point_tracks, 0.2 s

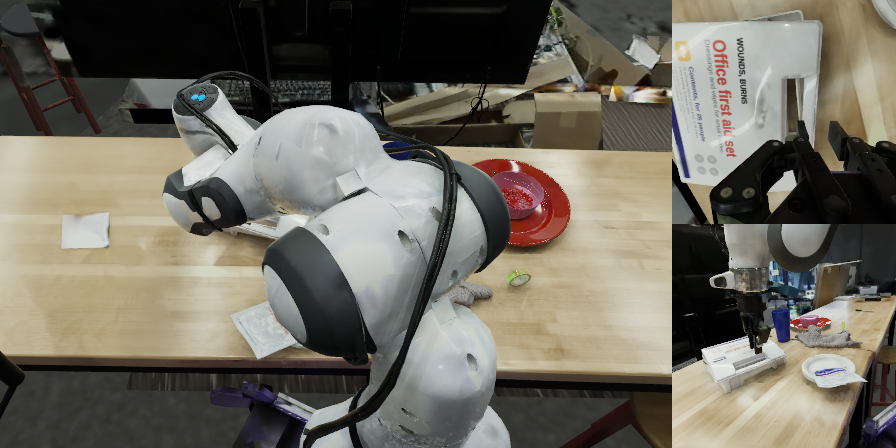R -174 -22 1046, 8 46 89, -35 85 -40, 29. Camera 908, 0 -63 -78
0: (233.4, 181.1, 0.939)
1: (253.5, 202.8, 1.056)
2: (243.3, 223.2, 1.036)

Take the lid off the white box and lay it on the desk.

0: (229.4, 179.9, 0.943)
1: (249.6, 202.3, 1.059)
2: (239.3, 222.7, 1.038)
